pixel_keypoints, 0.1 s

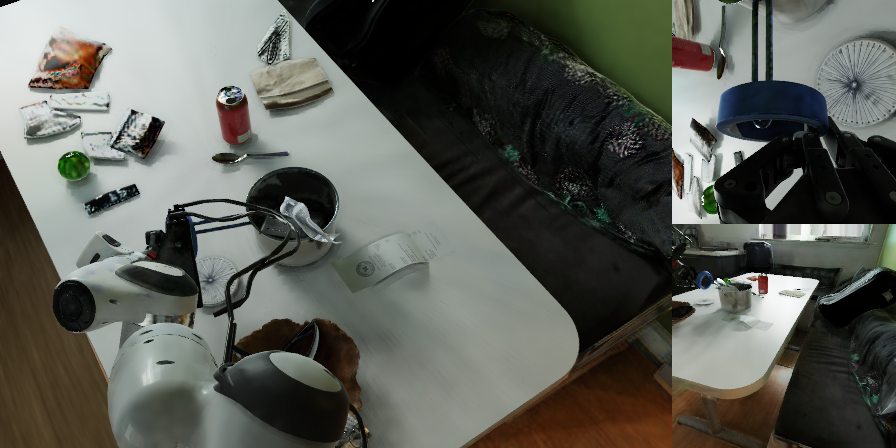R -280 66 1210, 18 -12 98, 14 99 10, 14. Camera 1106, 0 -58 -82

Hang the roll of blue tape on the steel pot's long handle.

R325570506352544506354561505
